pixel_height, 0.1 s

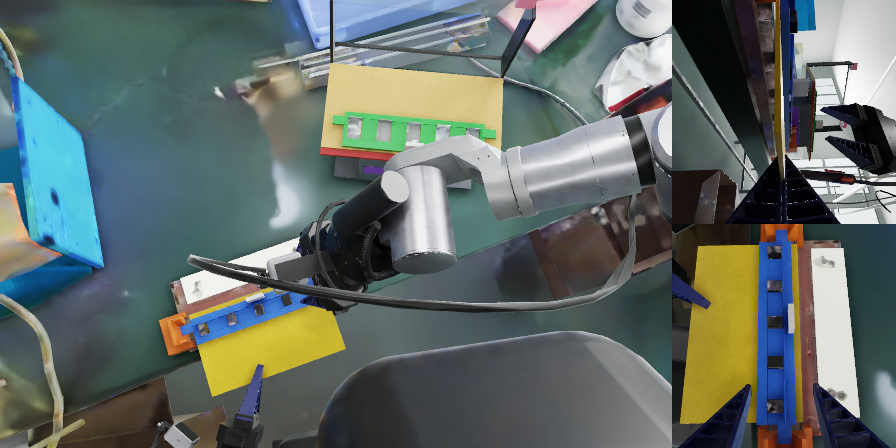R -53 823 114, -54 82 -19, -34 0 94, 48. L -118 895 -8, 18 -1 98, 0 -100 -1, 3. Camera 919, 0 97 24, 100 0 0

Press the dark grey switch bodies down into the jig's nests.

R299284095500500500501 L262384022499500500497
